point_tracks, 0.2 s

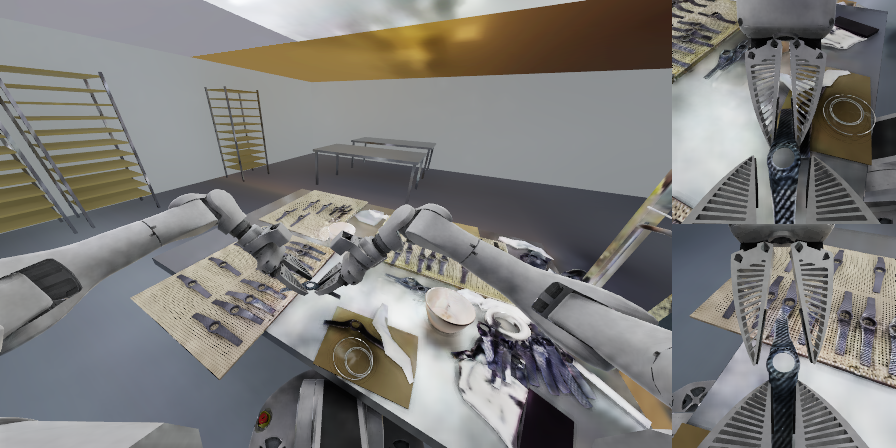R -49 201 640, -68 60 42, 11 -48 87, 22. L -95 188 639, 65 69 32, -9 49 -87, 54. Base. Camera 613, 3 -87 -49
0: (347.1, 268.5, 0.590)
1: (319.1, 293.0, 0.622)
2: (321.5, 283.0, 0.658)
10: (277.4, 259.5, 0.600)
11: (303.0, 292.9, 0.607)
12: (308.1, 275.3, 0.671)
base: (0.000, 0.000, 0.000)

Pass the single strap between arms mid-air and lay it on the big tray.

0: (347.1, 268.4, 0.590)
1: (319.4, 291.9, 0.626)
2: (321.3, 283.9, 0.655)
10: (277.4, 259.5, 0.600)
11: (302.8, 293.4, 0.605)
12: (308.2, 274.9, 0.673)
base: (0.000, 0.000, -0.001)
